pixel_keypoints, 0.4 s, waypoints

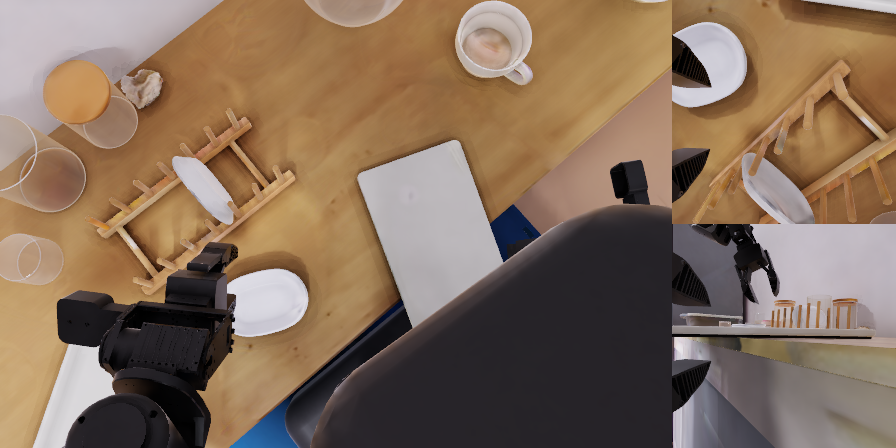R 262 40 886, -100 4 -1, 0 15 99, 44. L -138 66 781, 10 -23 97, 7 -97 -23, 52. Camera 887, 0 -15 -99

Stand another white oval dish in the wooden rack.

R763537500686537503675545498 L410627553418553564431677536
